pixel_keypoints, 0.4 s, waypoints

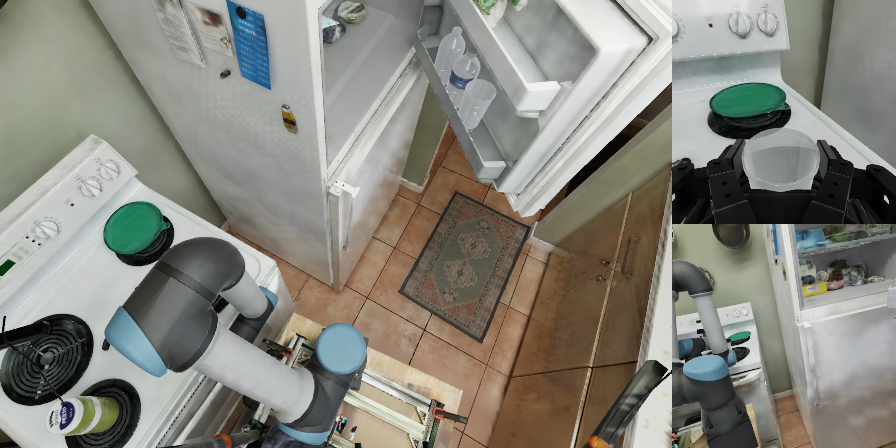R -439 142 1005, -53 -56 64, 83 -50 26, 61. Camera 1074, 0 -45 -89

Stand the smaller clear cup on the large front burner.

R360619507342581511356570501
